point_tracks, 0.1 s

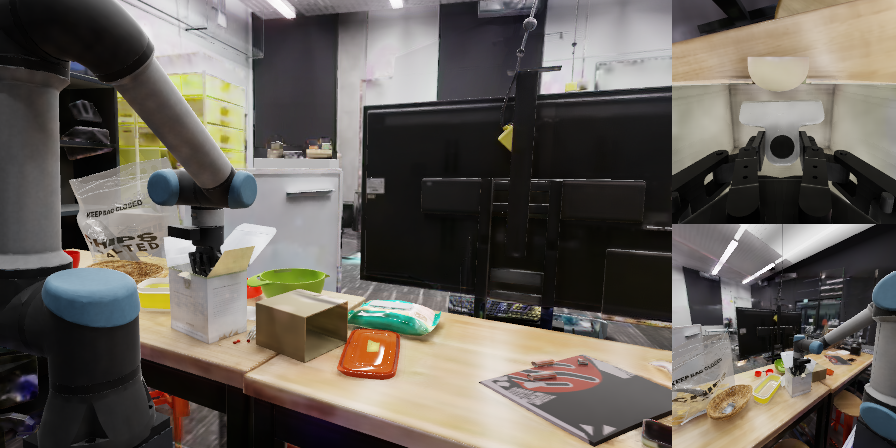R -307 156 1077, -2 99 12, -77 -9 63, 31. Camera 396, 2 -99 -12
0: (208.1, 239.4, 1.062)
1: (215.2, 290.4, 1.061)
2: (202.7, 286.6, 1.093)

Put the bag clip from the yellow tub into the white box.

0: (208.1, 256.2, 1.067)
1: (211.1, 305.7, 1.075)
2: (206.2, 304.0, 1.088)
